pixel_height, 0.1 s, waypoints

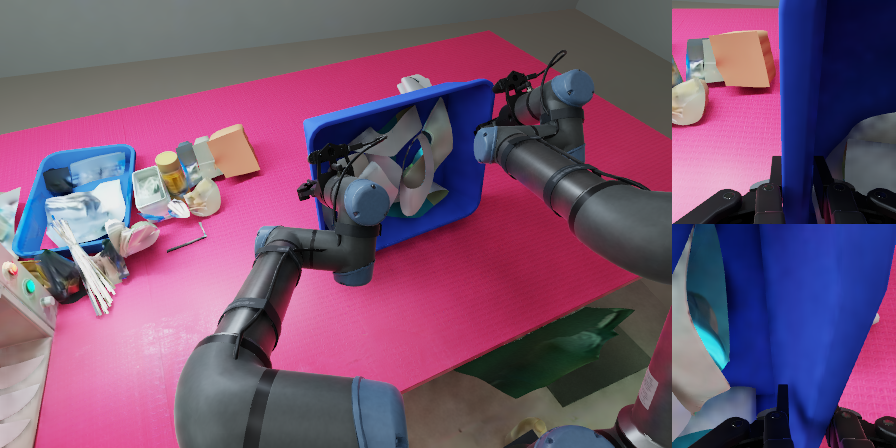R 402 652 922, -26 76 59, 91 0 41, 23. L -49 652 718, -35 54 77, 91 0 41, 23. Camera 943, 0 74 67, 100 0 0

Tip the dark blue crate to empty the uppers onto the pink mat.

R485131300519500509477 L317182299518500509477
